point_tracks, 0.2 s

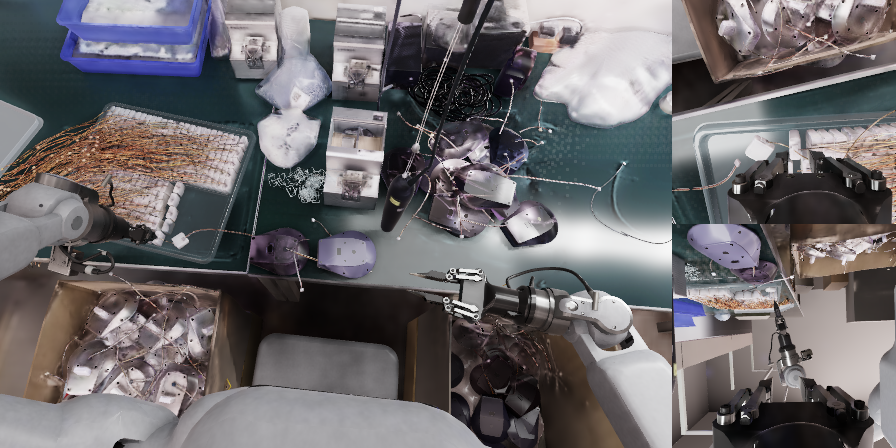R 139 104 687, -97 -19 13, -22 91 -36, 29. L -417 26 878, 5 14 99, -96 -25 9, 21. Camera 890, 0 -34 -94
0: (485.2, 298.0, 0.671)
1: (417.3, 270.2, 0.695)
2: (413.1, 296.9, 0.678)
10: (117.6, 228.7, 0.760)
11: (141.4, 233.3, 0.880)
12: (158.4, 237.9, 0.876)

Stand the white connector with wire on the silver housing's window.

0: (485.2, 298.0, 0.671)
1: (417.3, 269.9, 0.696)
2: (413.0, 297.2, 0.678)
10: (122.1, 228.7, 0.770)
11: (145.0, 233.5, 0.890)
12: (161.9, 238.2, 0.886)
